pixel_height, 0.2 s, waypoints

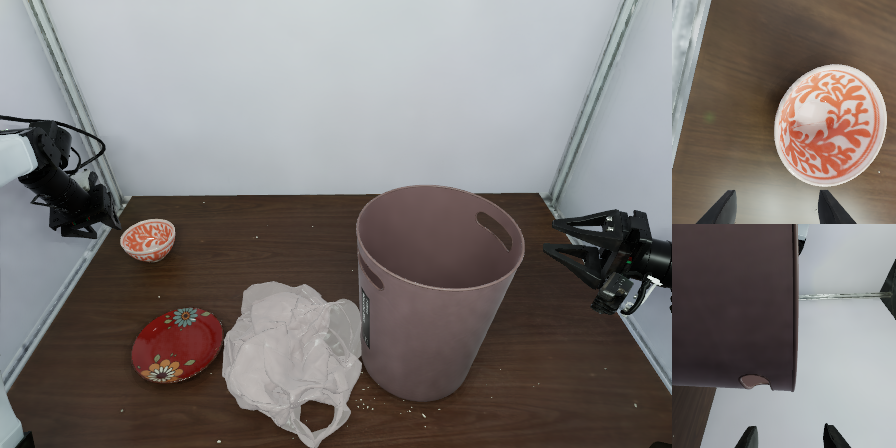R 300 380 435, -92 0 40, 1 -100 0, 41. L -469 544 656, 13 93 34, 94 -22 26, 46. Camera 661, 0 63 78, 100 1 0

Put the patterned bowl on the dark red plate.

R558238281500500500499 L111231099500500500499
